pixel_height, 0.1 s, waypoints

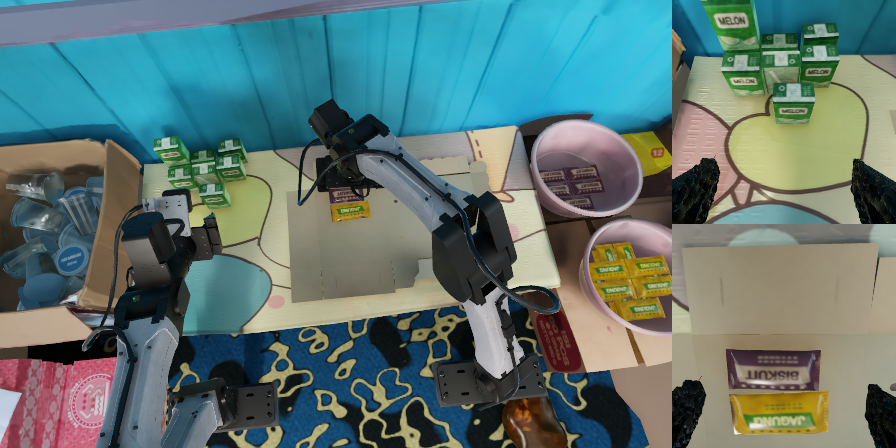R 19 800 397, -1 97 23, 100 -1 6, 93. L -284 724 275, -8 64 77, 100 0 10, 79. Camera 872, -1 94 35, 100 2 0

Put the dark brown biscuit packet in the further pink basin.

R351181071500500501501 L191227147497500499501
